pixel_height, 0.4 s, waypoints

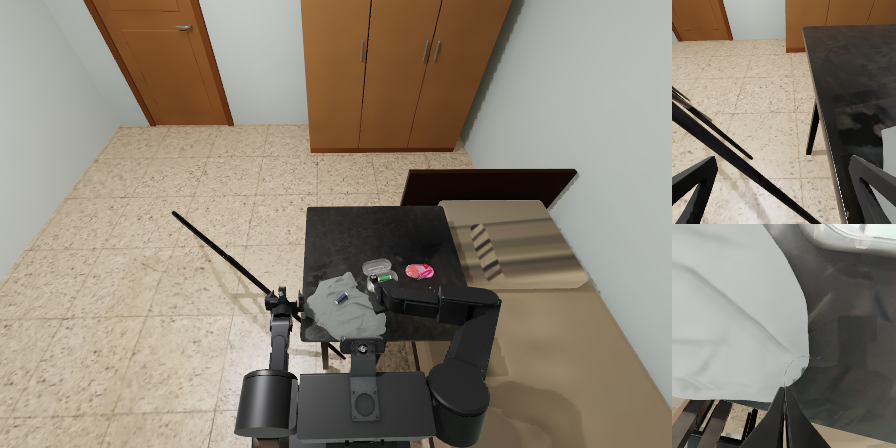R 188 1102 470, -1 100 -2, 93 1 36, 1. L -186 1098 536, -4 38 93, 100 2 3, 99. Camera 1167, 1 78 63, 100 -1 0

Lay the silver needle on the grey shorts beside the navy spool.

R365307061502488499499 L286293070500500500501
